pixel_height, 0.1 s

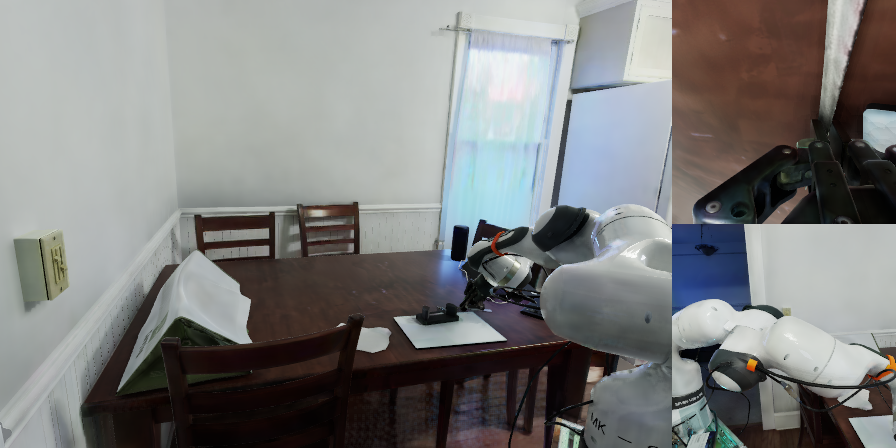R 478 580 1268, -35 82 45, -4 46 -89, 9. Camera 598, 1 22 98, 100 -2 0

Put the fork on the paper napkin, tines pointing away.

R459294074499506500491
